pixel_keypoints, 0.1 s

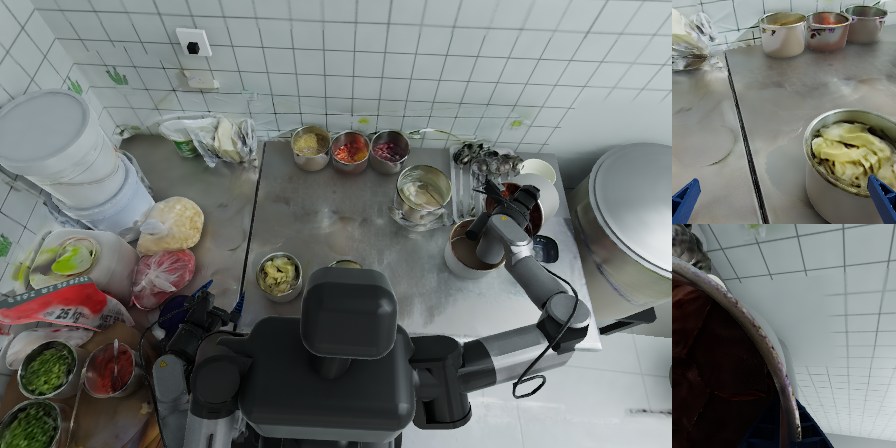R 582 -101 1158, 62 -50 61, 26 -60 -76, 5. L -321 192 1147, 31 -67 68, 94 30 -13, 101. Camera 1311, 0 -46 -89

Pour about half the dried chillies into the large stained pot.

R678485505691457499694451505
